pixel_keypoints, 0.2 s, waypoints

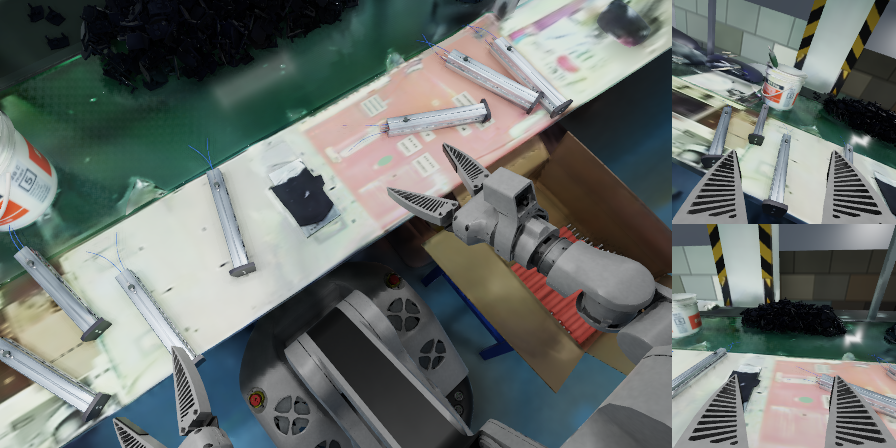R 144 -91 723, -59 -53 61, 77 -60 23, 119. L -265 234 603, -62 -50 61, 62 -78 -1, 119. Base. Camera 834, 0 -36 -93

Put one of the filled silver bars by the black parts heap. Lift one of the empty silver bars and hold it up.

R639473499554456499612387499 L349847499 B519496514
